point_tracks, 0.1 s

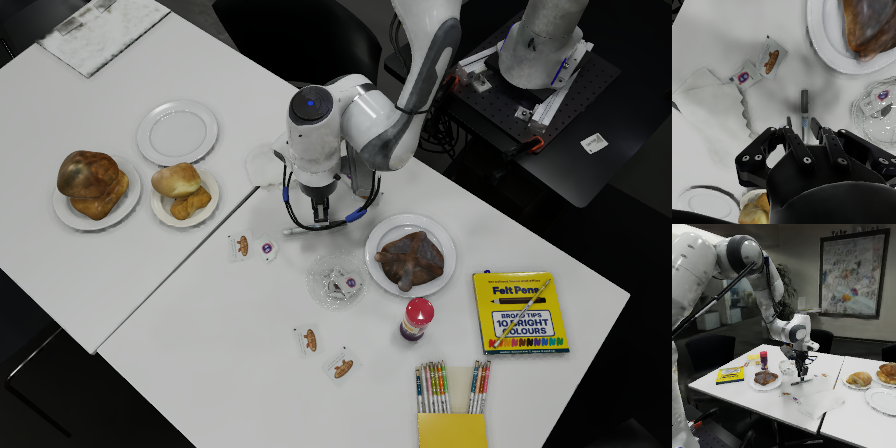R -30 -27 1123, 2 45 89, 7 89 -45, 40. Camera 1037, 0 -46 -89
0: (318.5, 181.2, 1.015)
1: (320.7, 198.7, 1.136)
2: (322.3, 223.8, 1.109)

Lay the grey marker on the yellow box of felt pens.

0: (313.8, 186.8, 1.013)
1: (315.0, 203.8, 1.134)
2: (316.4, 229.2, 1.107)
